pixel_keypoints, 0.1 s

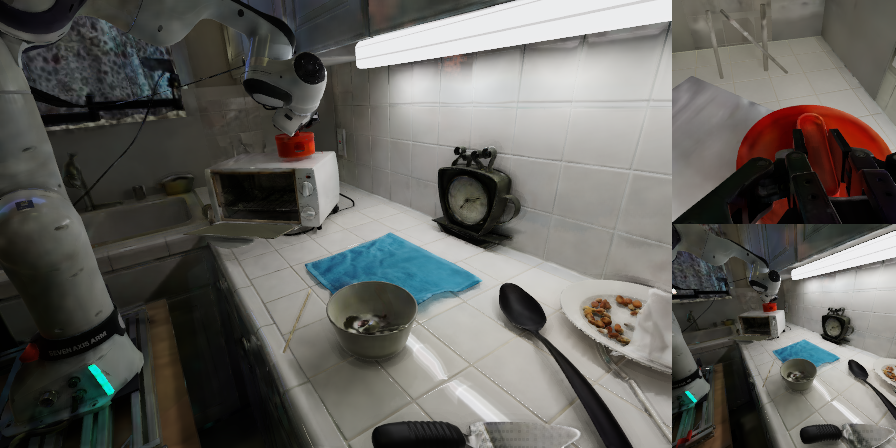R -131 -289 1011, -22 9 97, 95 -19 24, 23. Camera 395, -8 -92 -38

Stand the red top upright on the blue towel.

R463334501455359503462358498
